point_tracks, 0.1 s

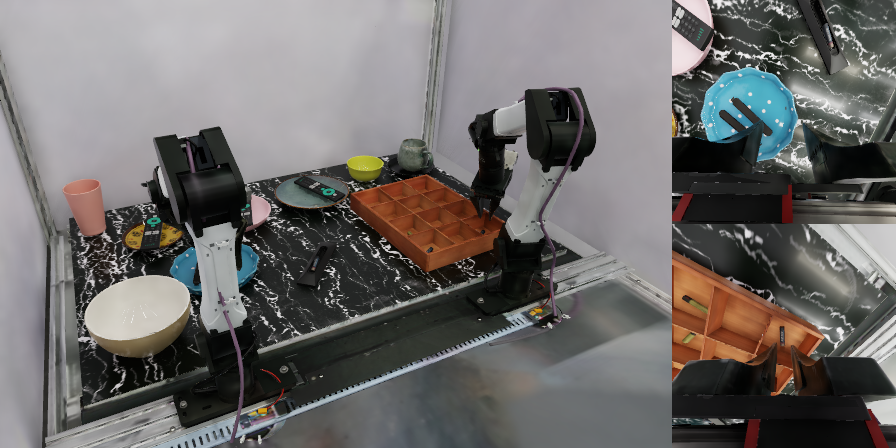R 375 -30 1292, 22 63 74, 85 25 -47, 20. L -229 70 1111, 49 34 80, 74 33 -59, 62. Camera 705, 0 -86 -51
0: (486.6, 178.2, 1.203)
1: (479.0, 210.0, 1.302)
2: (494.9, 213.9, 1.283)
10: (188.9, 238.6, 1.015)
11: (241.1, 263.8, 1.087)
12: (217.6, 249.8, 1.135)

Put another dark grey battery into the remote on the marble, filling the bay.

0: (486.5, 179.1, 1.207)
1: (478.2, 209.6, 1.308)
2: (494.0, 213.7, 1.290)
10: (189.1, 238.6, 1.015)
11: (241.3, 263.8, 1.087)
12: (217.7, 249.8, 1.135)
